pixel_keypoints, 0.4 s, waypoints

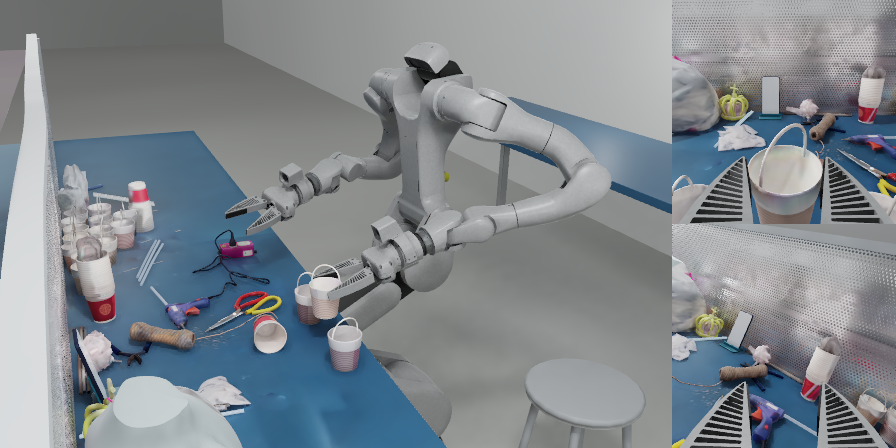R -246 -5 1823, -68 40 -61, -72 -50 48, 72. L -23 141 1600, -88 38 -28, -41 -31 86, 78. Base. Camera 818, 0 -94 -34

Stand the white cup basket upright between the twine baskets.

R439471500418512499392483501 L536578505482598503499622507 B500500500
